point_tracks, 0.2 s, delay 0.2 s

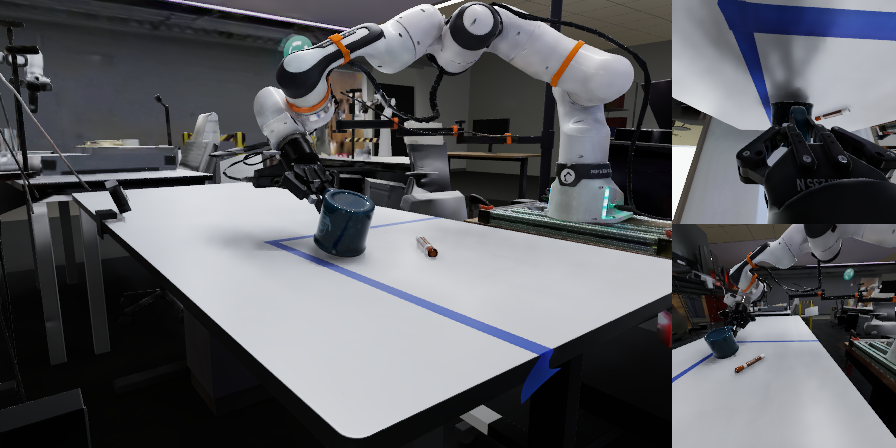R -19 -35 925, 41 77 -49, 82 -9 56, 25. Camera 218, -1 -98 -19
0: (303.6, 164.4, 0.983)
1: (316.7, 207.3, 0.912)
2: (335.7, 205.8, 0.937)

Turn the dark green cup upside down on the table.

0: (301.9, 179.5, 0.998)
1: (320.7, 223.2, 0.937)
2: (329.0, 222.1, 0.948)
